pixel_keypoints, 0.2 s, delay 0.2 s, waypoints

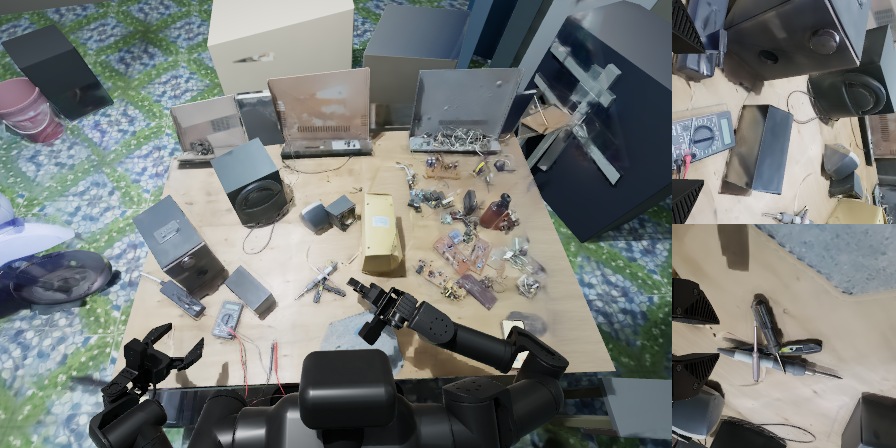R 61 207 1114, -44 -10 89, -67 -62 -41, 28. L -441 321 998, 30 -38 88, 93 33 -17, 108. Camera 1182, 0 -49 -87

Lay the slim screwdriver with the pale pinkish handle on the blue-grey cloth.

R526598523512589519502588521
